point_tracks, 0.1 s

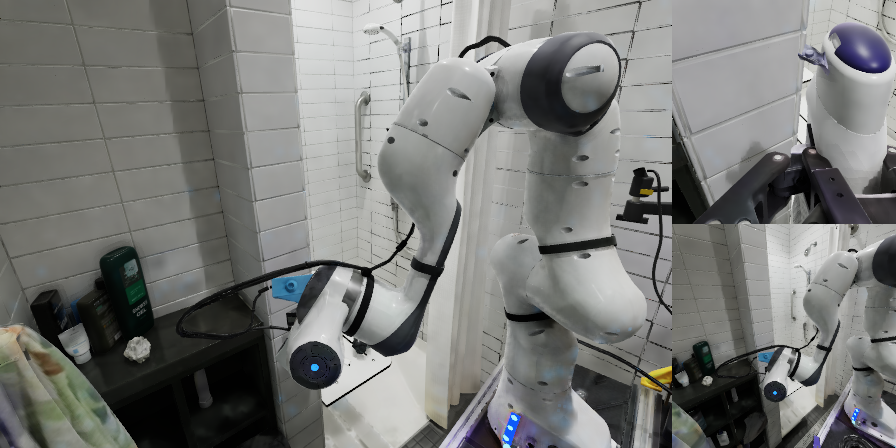R -41 197 772, -4 2 100, 99 -10 4, 29. Camera 639, -4 -94 -34
0: (318.0, 321.0, 0.652)
1: (308.5, 308.1, 0.771)
2: (328.9, 305.8, 0.773)

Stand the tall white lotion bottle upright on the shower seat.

0: (342.3, 309.8, 0.725)
1: (334.0, 300.1, 0.843)
2: (341.7, 299.4, 0.845)
